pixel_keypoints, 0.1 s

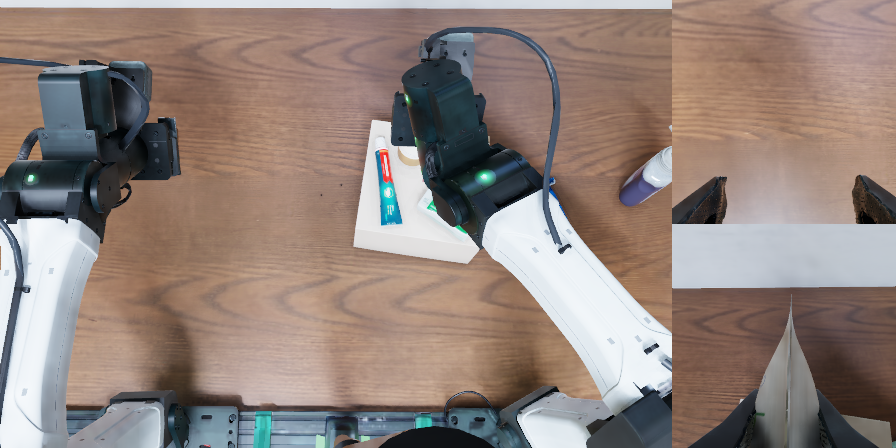R 118 -172 721, 1 -62 78, 100 2 0, 22. L -237 -111 717, 1 -35 94, 100 1 -1, 60. Camera 895, 0 -33 -94

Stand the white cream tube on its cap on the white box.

R602374526587305523601307522 L279404500344370500285369500
